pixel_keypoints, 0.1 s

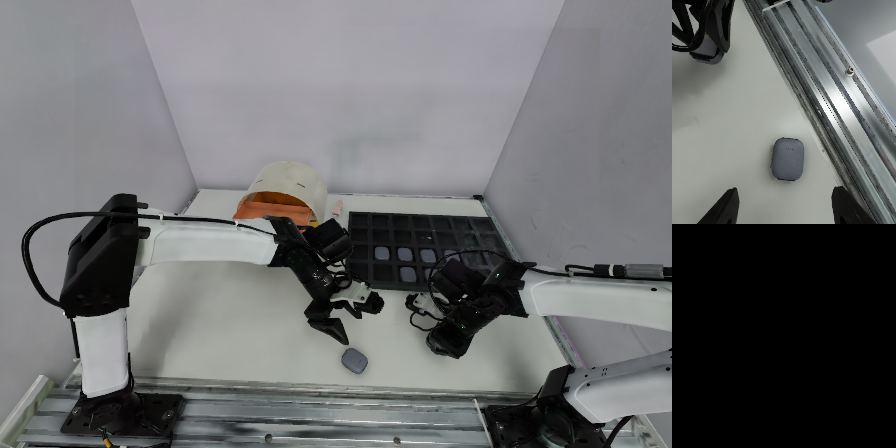R 234 261 654, -16 66 73, -63 50 -59, 45. L 29 209 599, 52 81 27, -47 54 -70, 64. Camera 672, 2 -75 -66

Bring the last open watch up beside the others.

R616634501598656497587684503 L474555461500649462517596474
